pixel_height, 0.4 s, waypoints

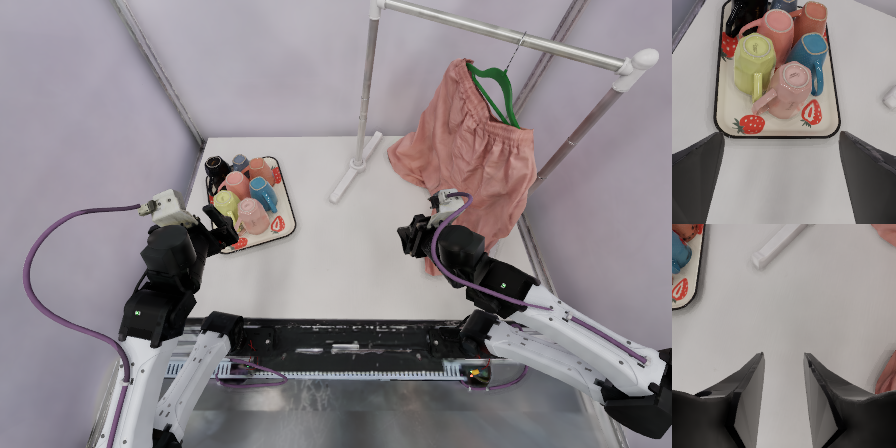R 152 624 337, -33 34 88, 94 23 27, 31. L -300 579 325, -19 33 92, 94 -21 27, 83. Camera 856, -2 87 49, 100 3 0

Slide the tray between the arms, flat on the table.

R340236201463519539499
